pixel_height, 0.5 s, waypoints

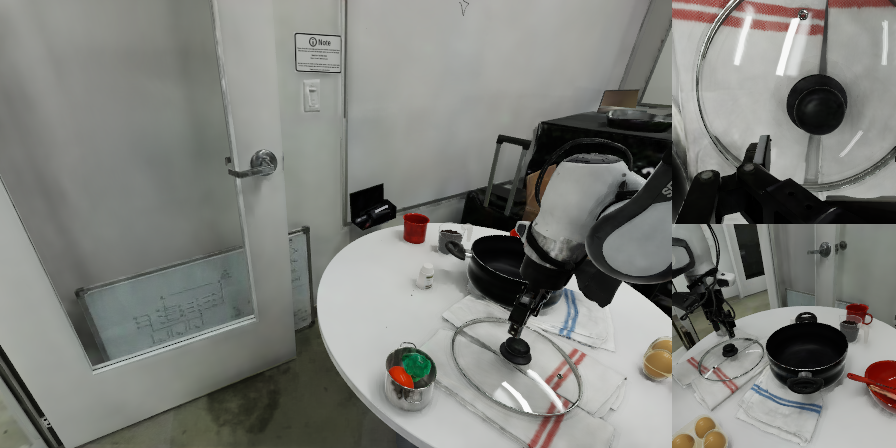R 374 468 486, -2 100 1, -75 -1 -66, 84. Camera 578, 0 45 89, 100 -1 0

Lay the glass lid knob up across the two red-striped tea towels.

R535302171499500498500
